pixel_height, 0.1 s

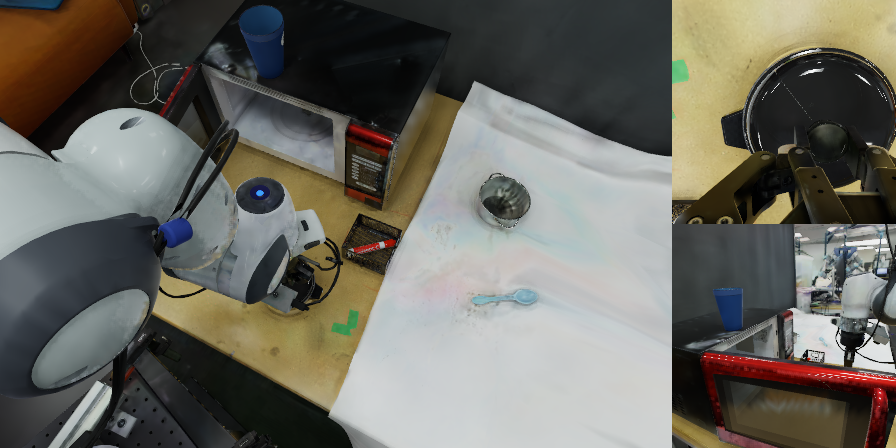R -111 869 316, -1 100 0, -91 -1 42, 32. Camera 955, 0 89 45, 100 0 0

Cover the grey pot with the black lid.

R286275084500500500469
